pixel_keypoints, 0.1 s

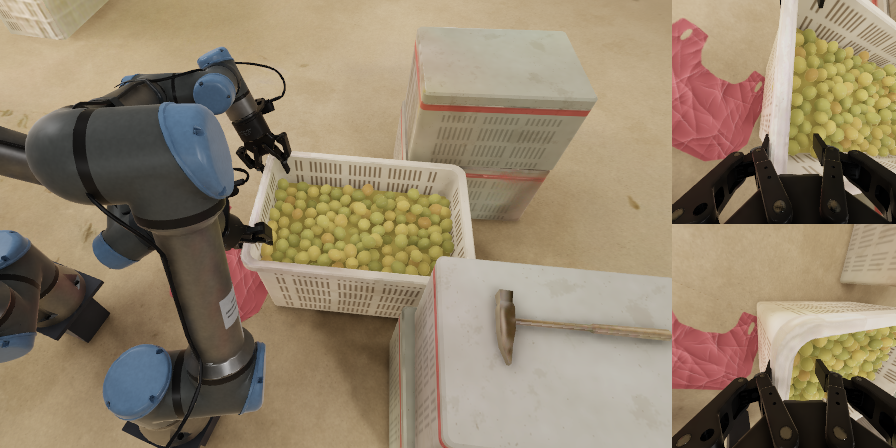R -155 -135 1061, 37 74 56, 92 -22 -32, 57. L -179 44 928, 36 24 90, 93 -22 -31, 57. Camera 1073, 0 -57 -82

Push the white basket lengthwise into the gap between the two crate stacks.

R423363495434427494456417495 L394510494438523495413532494
